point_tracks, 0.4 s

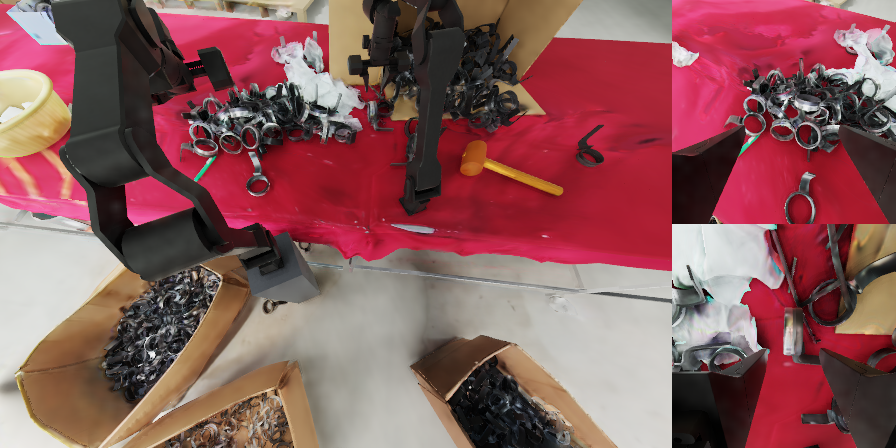R 132 -464 669, 2 42 91, 100 -9 2, 48. L -320 -303 435, -28 -37 89, 93 -34 15, 86. Camera 546, 0 -40 -92
0: (381.4, 44.5, 0.560)
1: (364.7, 89.1, 0.668)
2: (384.5, 87.6, 0.669)
10: (165.7, 70.5, 0.329)
11: (216.4, 82.4, 0.443)
12: (167.0, 93.8, 0.427)

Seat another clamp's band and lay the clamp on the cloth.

0: (381.0, 48.0, 0.571)
1: (364.4, 91.5, 0.679)
2: (384.2, 90.2, 0.680)
10: (165.7, 70.6, 0.329)
11: (216.4, 82.4, 0.443)
12: (167.0, 93.8, 0.427)
